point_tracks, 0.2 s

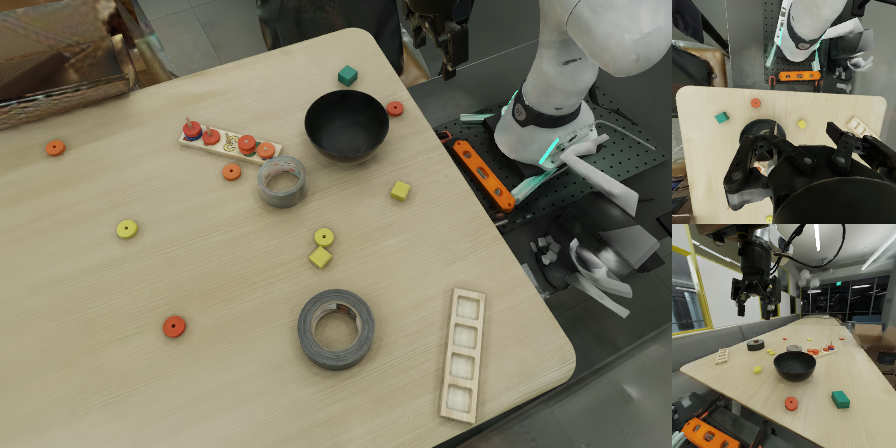R 160 -264 755, 19 48 85, 42 75 -52, 84. Camera 795, 0 -46 -89
0: (432.8, -3.8, 0.653)
1: (417.8, 45.1, 0.782)
2: (451.2, 81.2, 0.728)

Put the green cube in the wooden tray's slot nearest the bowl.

0: (429.1, -4.8, 0.658)
1: (419.3, 49.1, 0.780)
2: (442.4, 73.7, 0.743)
